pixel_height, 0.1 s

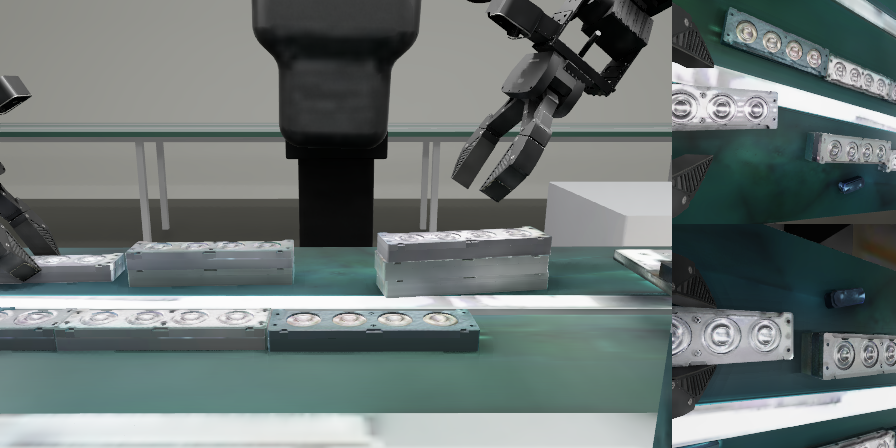R -389 223 696, 54 84 3, 6 0 -100, 54. L 165 119 663, -54 84 -9, -17 0 99, 82. Camera 241, 0 24 97, 100 0 0

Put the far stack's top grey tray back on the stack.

R037253033500500500460 L473190121500500500499
